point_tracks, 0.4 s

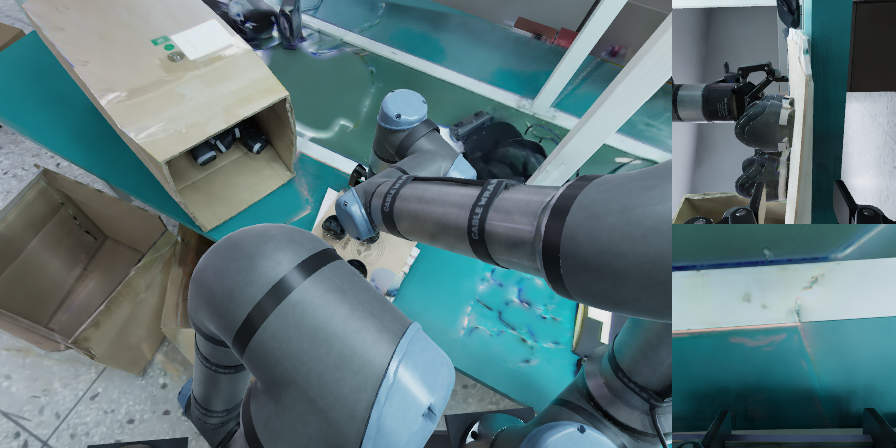R 95 -37 881, -4 48 88, 85 48 -22, 88. L -21 182 766, 29 -87 40, -2 41 91, 50. Camera 768, 4 -47 -88
0: (385.0, 177.9, 0.775)
1: (357.1, 197.4, 0.893)
2: (397.8, 219.1, 0.869)
10: (306.4, 375.8, 0.717)
11: (325.6, 317.7, 0.797)
12: (325.5, 310.8, 0.734)

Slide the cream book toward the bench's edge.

0: (388.6, 170.7, 0.767)
1: (359.9, 191.3, 0.884)
2: (401.0, 213.1, 0.860)
10: (307.0, 373.2, 0.718)
11: (326.0, 313.6, 0.781)
12: (326.1, 310.5, 0.753)
